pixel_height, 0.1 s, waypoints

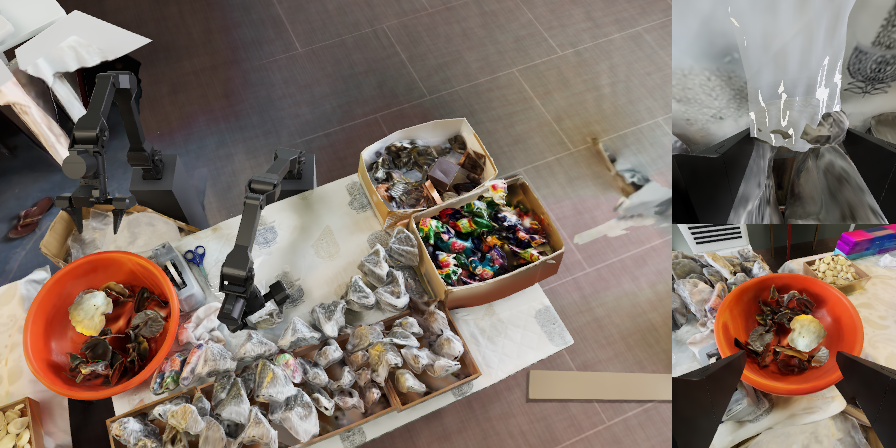R -619 1281 647, -3 64 -77, -100 -1 2, 85. L -201 1513 480, 30 93 -22, 85 -15 51, 74. Camera 1558, 0 89 46, 100 1 0

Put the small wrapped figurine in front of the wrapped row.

L267321036502501500499
